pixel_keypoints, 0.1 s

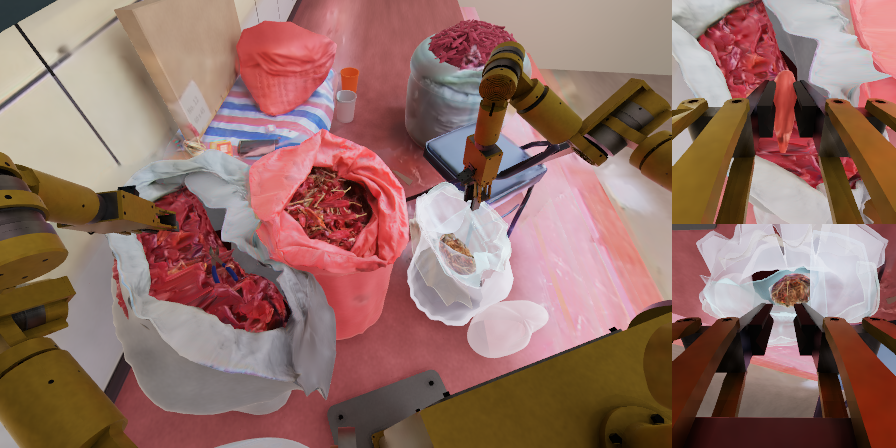R 388 -65 894, 23 52 83, -30 -77 56, 22. L -343 7 633, -9 12 99, 98 -14 11, 16. Camera 1329, 0 -60 -80

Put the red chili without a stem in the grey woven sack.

R641426500640476497630457503 L301492512340502510325506511
